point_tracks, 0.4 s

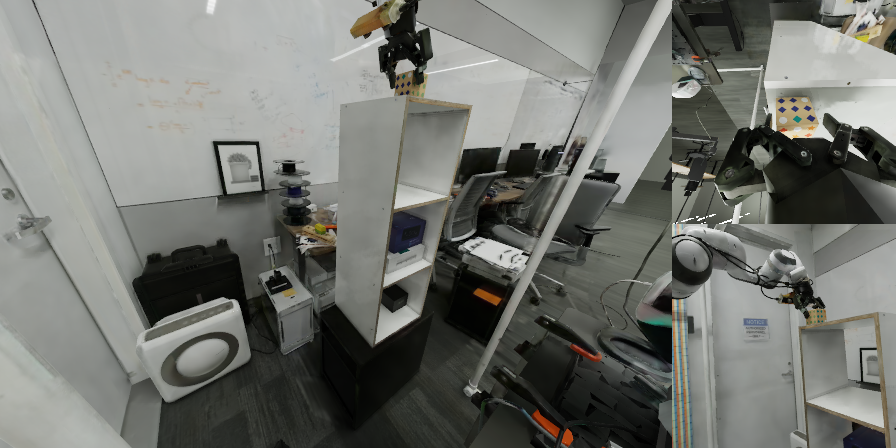R 190 -371 574, 31 75 58, -52 -37 77, 88. Camera 216, 3 -91 -40
0: (400.2, 30.0, 0.505)
1: (423.1, 84.2, 0.533)
2: (391.9, 89.2, 0.616)

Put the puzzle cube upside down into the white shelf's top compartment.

0: (402.3, 30.3, 0.504)
1: (426.6, 83.5, 0.530)
2: (395.3, 89.3, 0.615)
